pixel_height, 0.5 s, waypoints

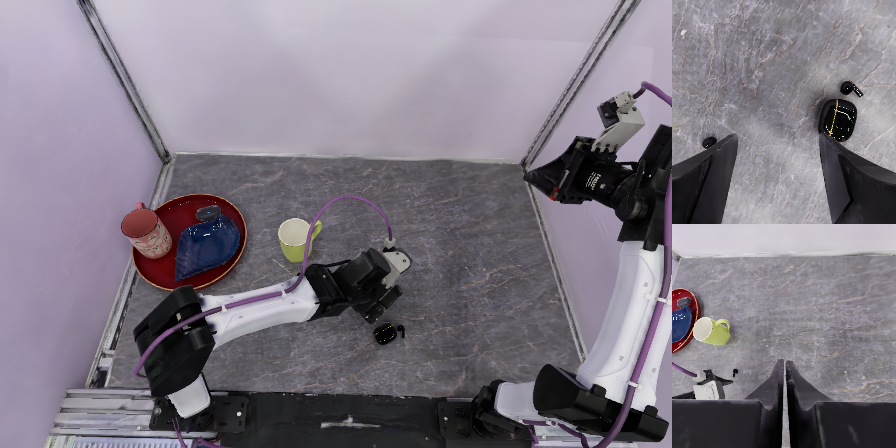R 345 509 430, -36 40 84, 91 35 22, 0. L 89 827 337, 50 76 41, 62 2 -79, 63. Camera 939, 1 84 54, 100 -1 0

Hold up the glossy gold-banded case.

R534174430500500500500 L382317113503516495499
